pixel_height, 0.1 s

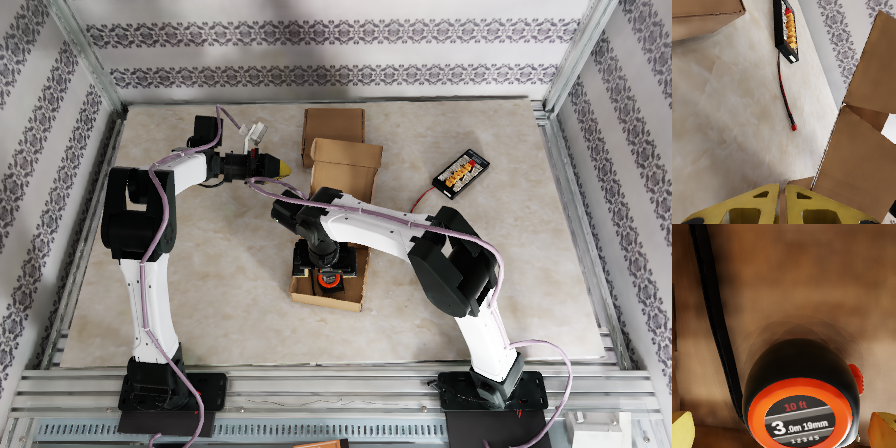R -37 911 411, -1 100 1, 100 1 -1, 71. L -125 851 628, 96 26 8, 27 -88 -39, 0. Camera 966, -1 87 50, 100 2 0

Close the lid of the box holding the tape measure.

R332267096508502500499 L286172114500500500500
